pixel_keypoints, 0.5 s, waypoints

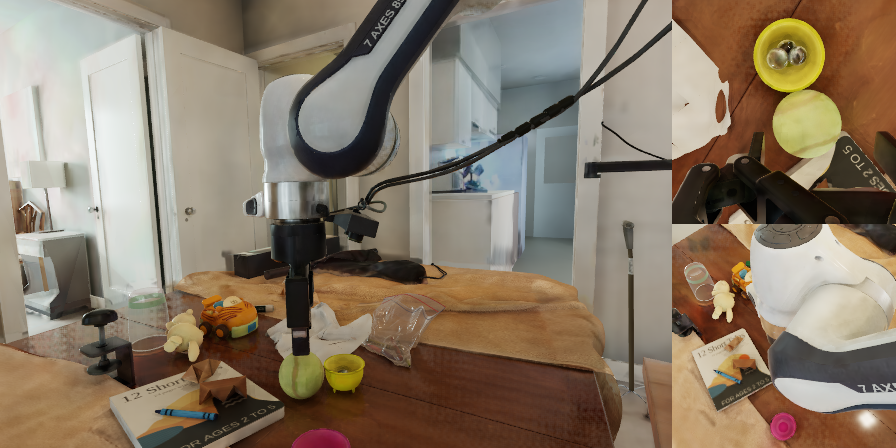R -46 161 503, 4 99 10, 4 9 -99, 84. Camera 297, -3 -99 -11

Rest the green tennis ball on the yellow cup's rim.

R462599512467697510466751522
